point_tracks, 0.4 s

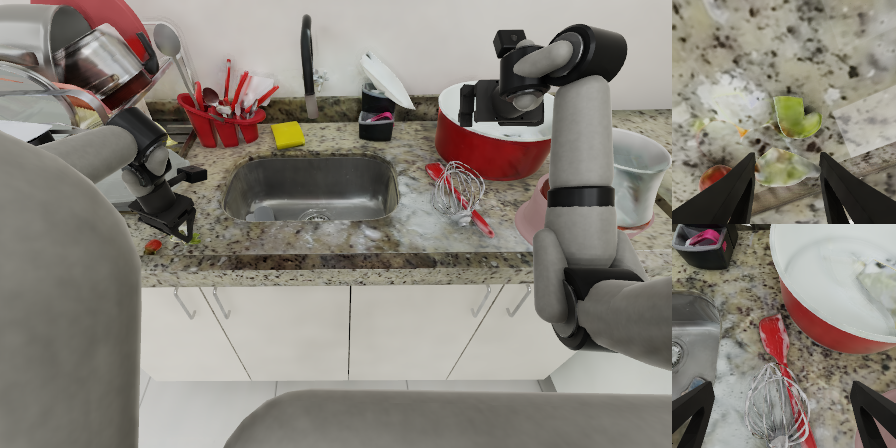R 277 -200 616, 2 -4 100, 100 0 -2, 86. L -319 20 678, 5 66 75, 90 29 -32, 40. Base. Camera 532, -2 -70 -72
0: (519.7, 93.2, 0.496)
1: (456.4, 116.6, 0.617)
2: (514.2, 116.1, 0.615)
10: (152.6, 190.8, 0.588)
11: (190.9, 238.4, 0.668)
12: (169.0, 229.6, 0.687)
base: (0.000, 0.000, 0.000)

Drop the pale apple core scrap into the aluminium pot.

0: (519.6, 93.1, 0.496)
1: (456.3, 116.4, 0.617)
2: (514.1, 116.0, 0.615)
10: (146.1, 180.2, 0.573)
11: (184.9, 229.6, 0.655)
12: (164.7, 221.6, 0.671)
